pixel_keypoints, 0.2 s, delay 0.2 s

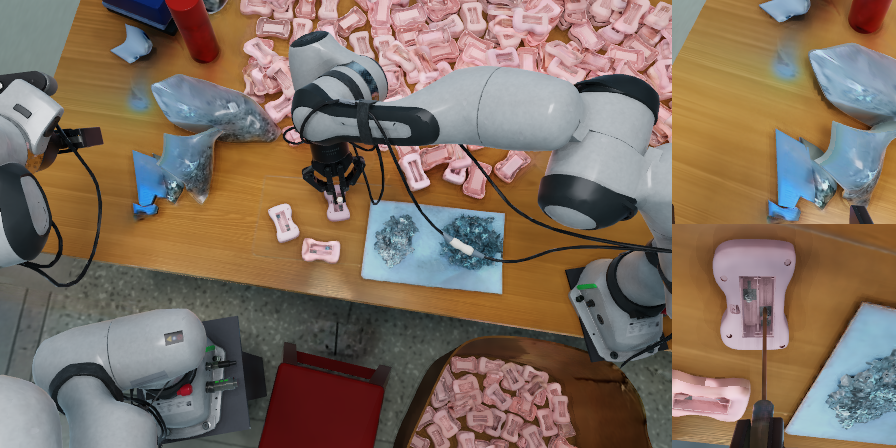R 7 -58 1135, 15 73 67, 98 -21 0, 13. L -439 -134 863, -9 -20 98, 99 -15 6, 90. Camera 1179, 0 -28 -96

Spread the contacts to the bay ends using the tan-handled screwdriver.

R495391500499461500509458500
